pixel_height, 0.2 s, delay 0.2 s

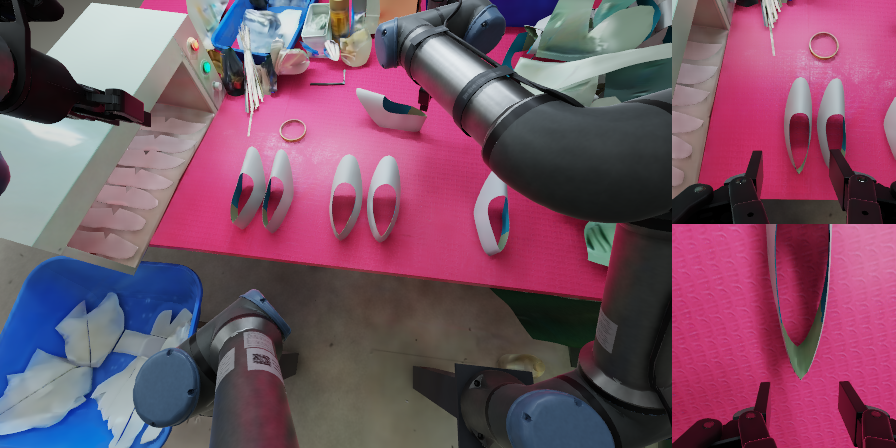R 216 643 639, 5 100 -3, 41 1 91, 48. L -339 335 326, 6 88 46, 99 -1 -11, 48. Camera 764, -6 92 39, 100 6 0

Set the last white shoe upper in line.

R425119054494500487501 L129118428500500500501
